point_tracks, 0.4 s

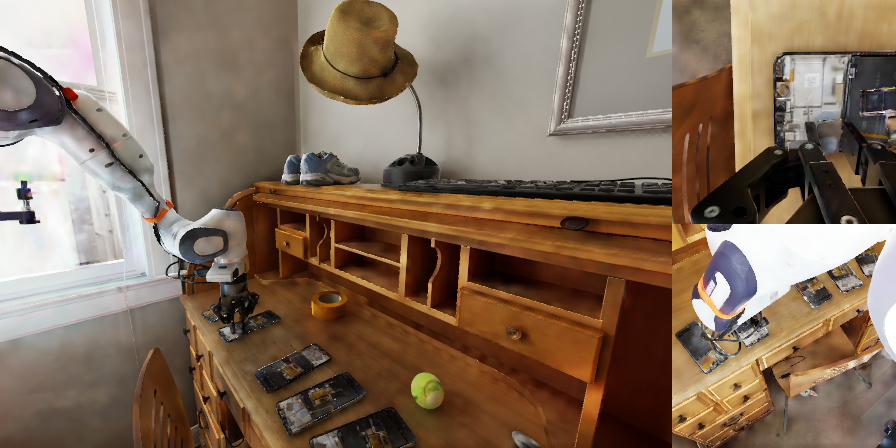R -283 298 788, 0 99 17, 74 -11 66, 20. Camera 638, 0 -98 -19
0: (235.0, 288.0, 0.768)
1: (230.7, 330.1, 0.775)
2: (244.4, 325.0, 0.802)

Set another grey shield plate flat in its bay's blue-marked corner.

0: (234.8, 288.2, 0.769)
1: (234.3, 328.7, 0.784)
2: (241.2, 326.0, 0.798)
